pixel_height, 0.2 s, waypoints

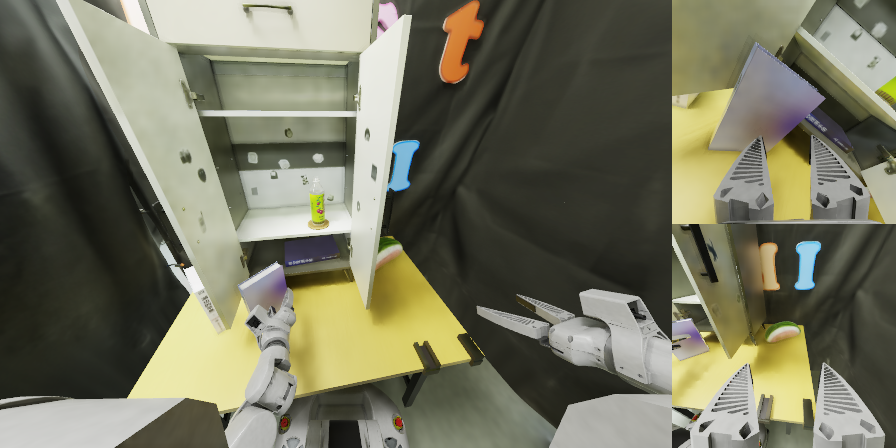R 423 423 310, -22 49 84, 97 -1 26, 119. L -208 604 466, -22 37 90, 68 -60 42, 82. Base. Camera 765, 0 51 86, 100 0 0

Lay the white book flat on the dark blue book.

R501305342500500500500 L277306151498501509509 B500500501
